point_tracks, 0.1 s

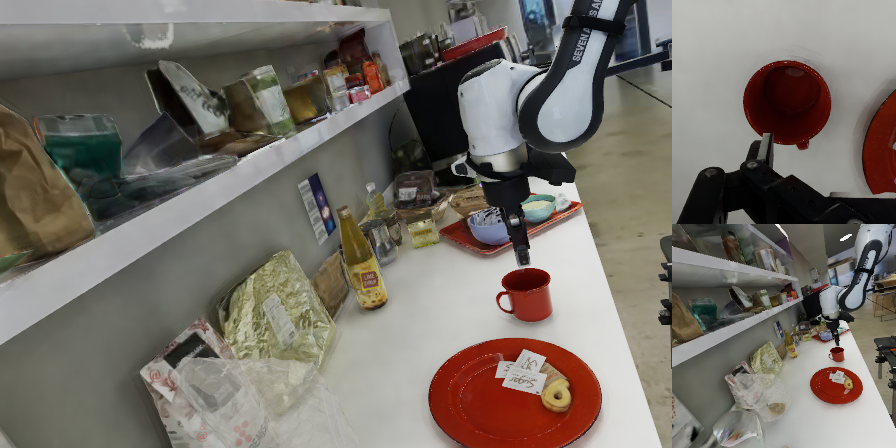R 340 55 795, 34 86 39, -19 46 -87, 87. Camera 552, -32 -90 -30
0: (507.3, 196.4, 0.749)
1: (514.3, 239.3, 0.841)
2: (525.0, 269.6, 0.749)

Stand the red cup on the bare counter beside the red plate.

done
